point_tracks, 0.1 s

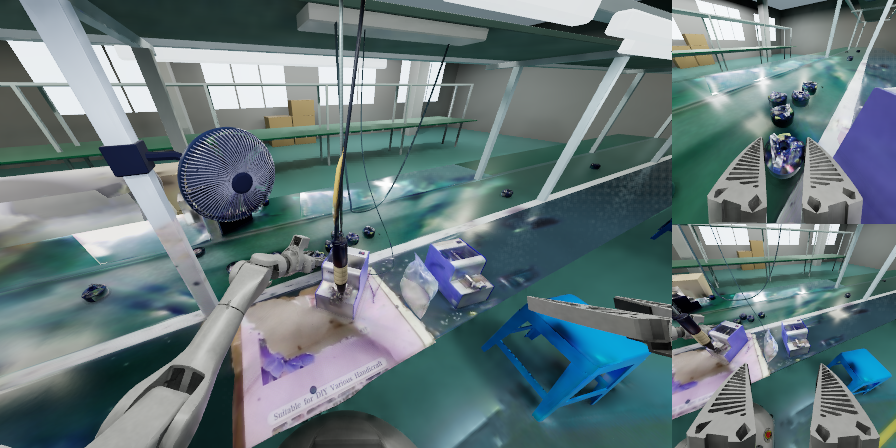R 364 120 310, 2 14 99, 100 -1 -2, 119. L -68 139 886, 42 4 91, 87 25 -42, 74. Base. Camera 629, -1 -85 -53
0: (727.6, 336.4, 0.191)
1: (532.0, 304.1, 0.311)
2: (626.8, 304.3, 0.308)
10: (304.4, 259.7, 0.777)
11: (329.5, 260.0, 0.867)
12: (311.0, 253.0, 0.906)
base: (0.000, 0.000, 0.000)

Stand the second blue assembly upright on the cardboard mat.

0: (727.7, 336.3, 0.191)
1: (532.0, 304.1, 0.311)
2: (626.9, 304.2, 0.308)
10: (301.0, 257.9, 0.759)
11: (324.3, 257.3, 0.854)
12: (310.8, 252.2, 0.882)
